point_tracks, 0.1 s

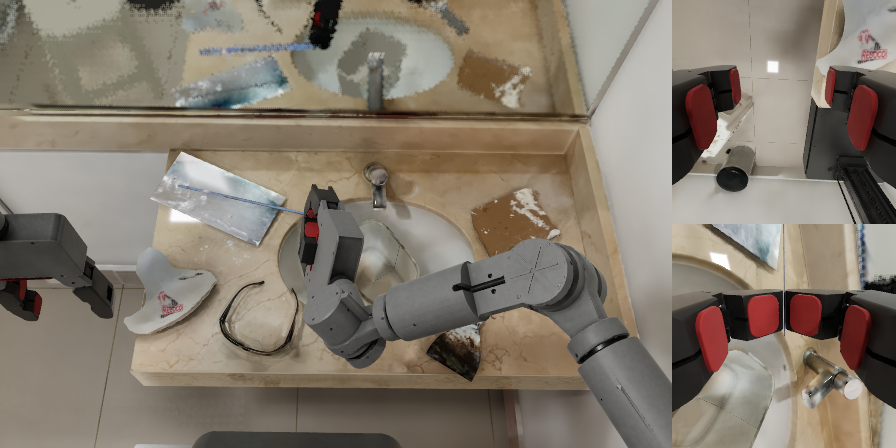R -49 -21 1255, -19 -43 88, 21 -90 -39, 1. L -463 144 1088, -1 48 88, 100 1 1, 106. Camera 1155, 1 -48 -88
0: (322.1, 240.4, 1.149)
1: (310.6, 218.3, 1.259)
2: (312.6, 208.7, 1.251)
10: (41.8, 278.6, 0.983)
11: (105.7, 307.0, 1.088)
12: (32.9, 306.3, 1.087)

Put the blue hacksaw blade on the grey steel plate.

0: (315.4, 243.4, 1.167)
1: (303.8, 220.8, 1.276)
2: (305.5, 211.9, 1.268)
10: (41.7, 278.7, 0.983)
11: (105.7, 307.0, 1.088)
12: (32.9, 306.3, 1.087)
